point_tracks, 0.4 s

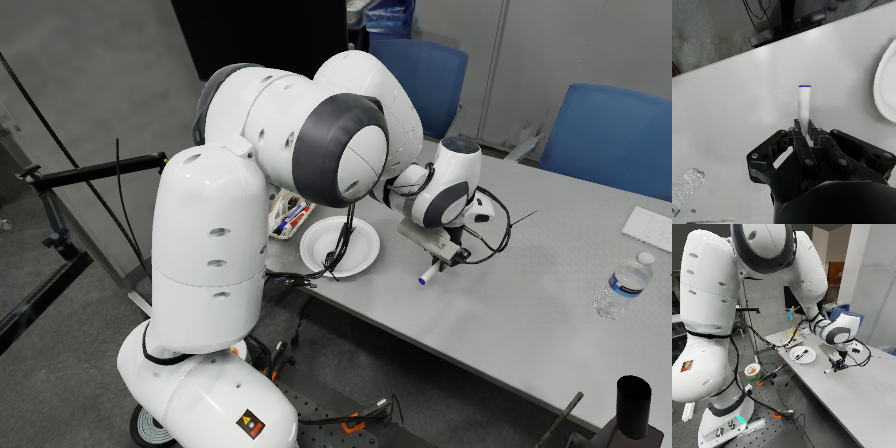R 250 97 965, 7 70 71, -69 -48 55, 18. Camera 866, -8 -70 -71
0: (445.6, 229.8, 0.880)
1: (446.0, 268.5, 0.955)
2: (432.9, 260.0, 0.976)

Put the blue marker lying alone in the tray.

0: (412.0, 217.0, 0.904)
1: (412.3, 253.5, 0.984)
2: (405.6, 249.5, 0.994)
